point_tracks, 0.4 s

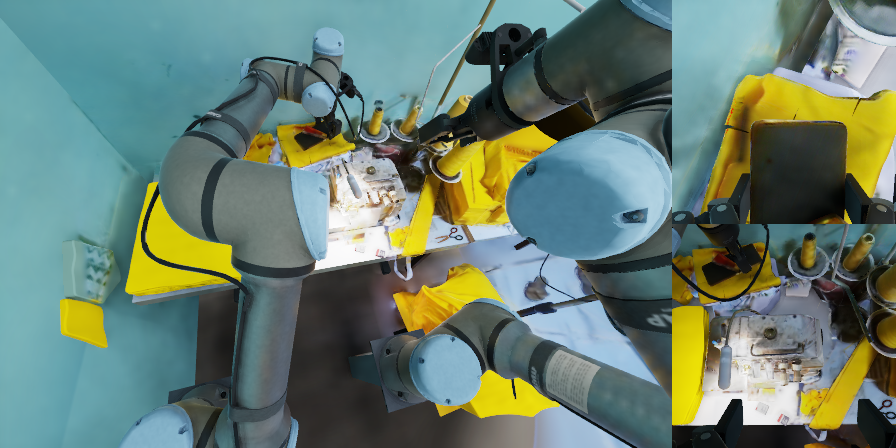R 204 -156 473, -19 4 98, 97 -13 19, 88. L -39 -334 862, -5 30 95, 64 74 -20, 70. Camera 740, 10 -49 -86
0: (490.4, 115.1, 0.356)
1: (415.4, 146.3, 0.463)
2: (464.2, 142.5, 0.484)
10: (325.2, 104.4, 0.748)
11: (333.0, 138.9, 0.853)
12: (317.1, 122.2, 0.871)

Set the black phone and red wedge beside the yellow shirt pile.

10: (325.4, 100.9, 0.738)
11: (331.5, 134.2, 0.845)
12: (319.0, 121.0, 0.859)
